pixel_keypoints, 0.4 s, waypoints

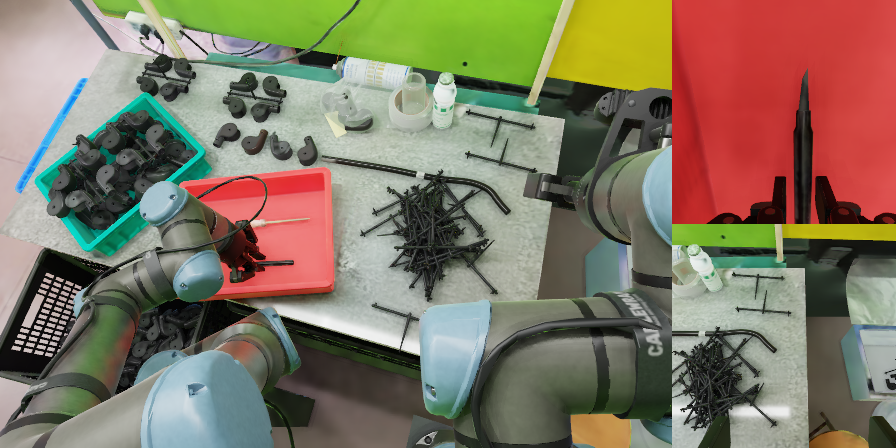R 299 -32 564, 26 -7 96, 95 21 -24, 88. L -166 83 1016, 34 37 86, 1 -92 39, 22. Camera 957, -15 -39 -91

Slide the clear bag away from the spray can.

L389523476421524487419579470
